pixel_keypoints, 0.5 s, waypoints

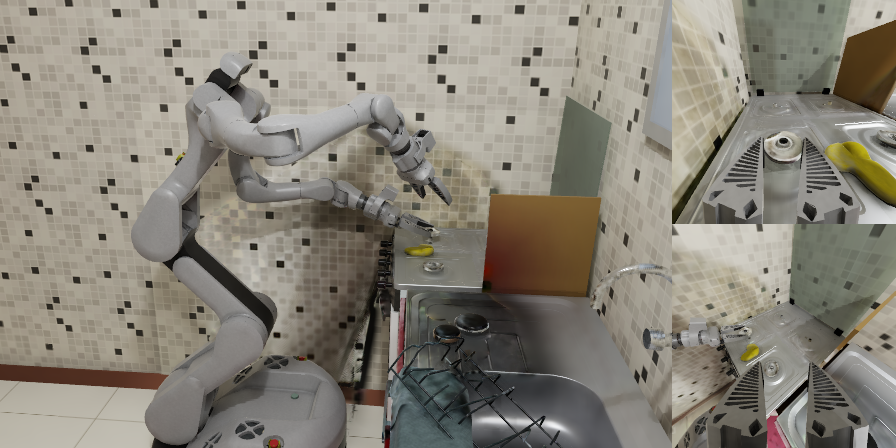R 286 -77 1815, 48 52 70, 71 24 -66, 82. L 327 21 2240, 91 39 -12, -26 33 -91, 67. Base. Camera 825, 0 -94 -34

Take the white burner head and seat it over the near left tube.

R583424500584455502614466498 L560490501590516503593505499 B500500500
